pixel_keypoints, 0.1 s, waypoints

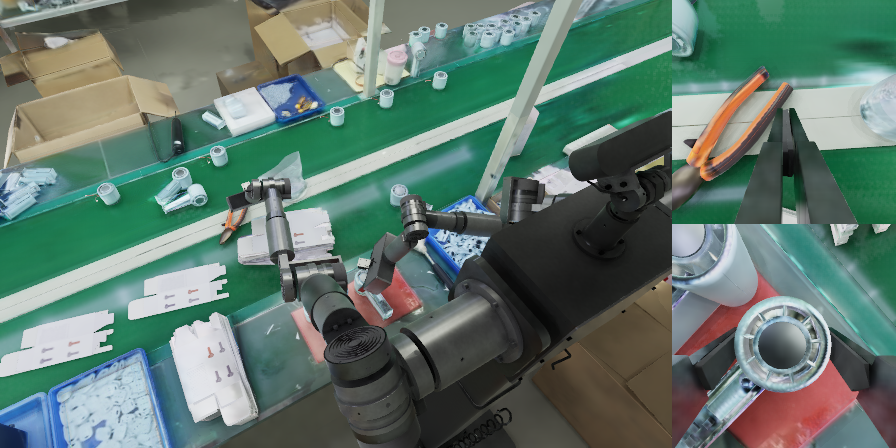R 86 164 1229, -36 48 80, 25 -78 58, 62. L -291 -76 1402, -25 6 97, 90 -34 26, 0. Camera 1137, 0 -60 -80

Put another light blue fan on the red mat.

R547558500526602499531563503 L417460500418465500412468500
